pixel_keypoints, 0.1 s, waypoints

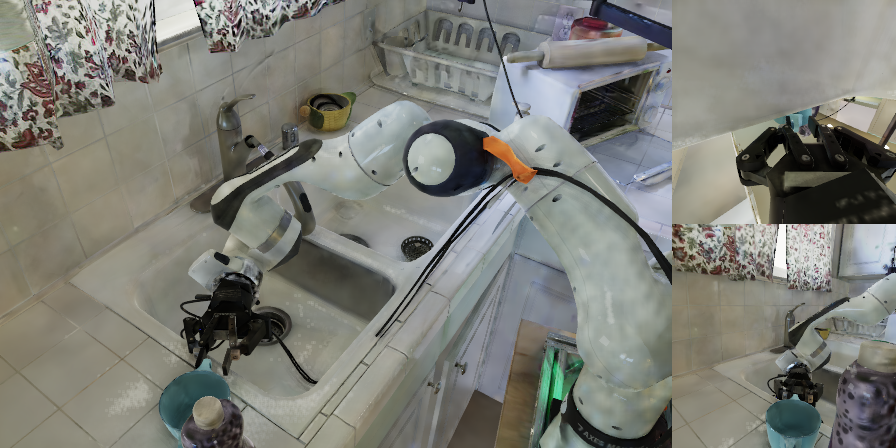R -188 217 840, -4 55 -83, 100 3 -4, 37. Camera 733, 0 -78 -62

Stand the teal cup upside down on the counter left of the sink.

R389637489355717488389719488
